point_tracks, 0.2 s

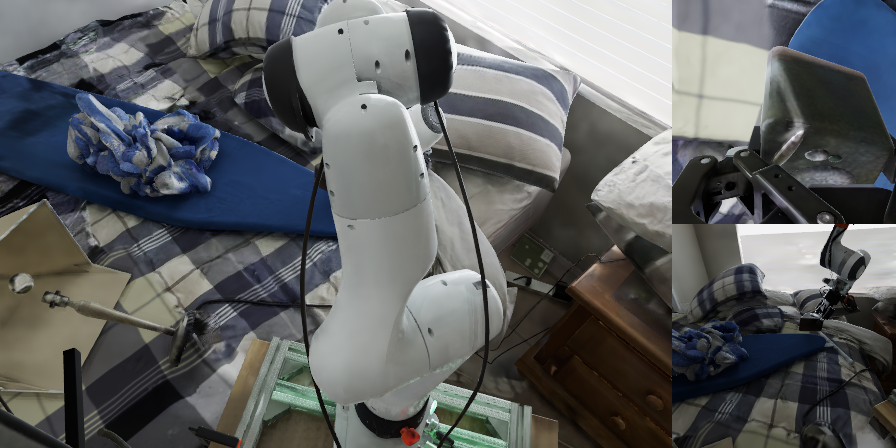R 40 -110 1218, -43 27 86, -54 69 -49, 78. Camera 1067, -1 -59 -81
0: (375.9, 161.6, 1.115)
1: (362.0, 167.6, 1.242)
2: (341.7, 192.8, 1.194)

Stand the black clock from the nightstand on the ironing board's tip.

0: (350.6, 168.1, 1.118)
1: (334.4, 179.9, 1.234)
2: (324.0, 195.8, 1.206)
